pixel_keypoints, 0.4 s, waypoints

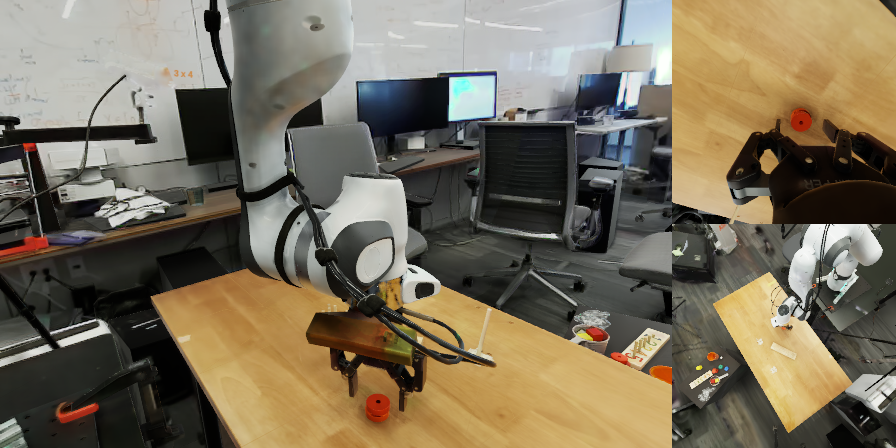R 64 266 620, 5 95 30, -91 -8 41, 72. Camera 467, -5 -95 -30

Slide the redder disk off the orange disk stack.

R539659500558768512526754485
